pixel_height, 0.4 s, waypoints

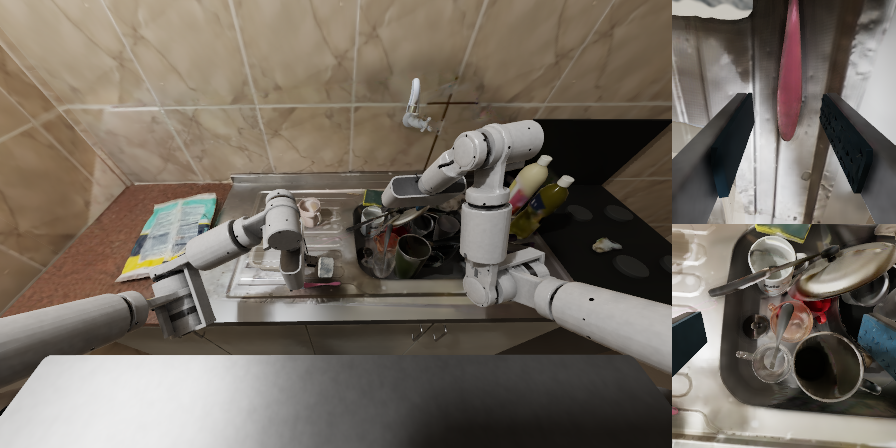R 188 458 463, -4 87 49, 100 0 9, 94. L -109 618 325, 0 100 1, 8 1 -100, 40. Base. Head 0 49. Camera 663, 0 75 66, 100 0 0

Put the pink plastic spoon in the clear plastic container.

R401208205 L304285008500505500498 B500500500 E500499
